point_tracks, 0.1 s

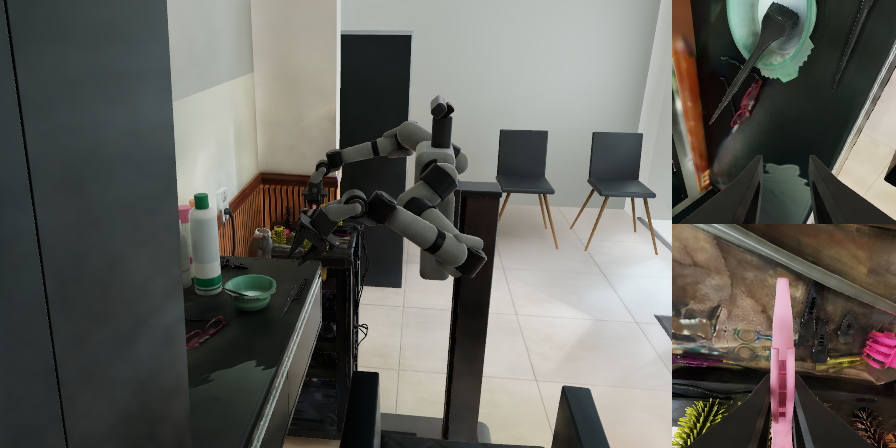R -88 -43 2363, -4 94 33, -100 -4 -2, 12. L -95 80 1390, -61 76 23, 79 56 26, 29. Camera 891, 0 -94 -34
0: (315.1, 184.3, 2.324)
1: (318.1, 213.4, 2.363)
2: (310.1, 213.1, 2.363)
10: (326.8, 219.2, 1.363)
11: (304.2, 263.6, 1.397)
12: (287.3, 252.2, 1.384)

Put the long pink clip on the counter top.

0: (315.7, 173.1, 2.299)
1: (318.4, 202.6, 2.340)
2: (311.5, 202.3, 2.340)
10: (326.9, 219.2, 1.363)
11: (304.3, 263.7, 1.397)
12: (287.1, 252.0, 1.383)
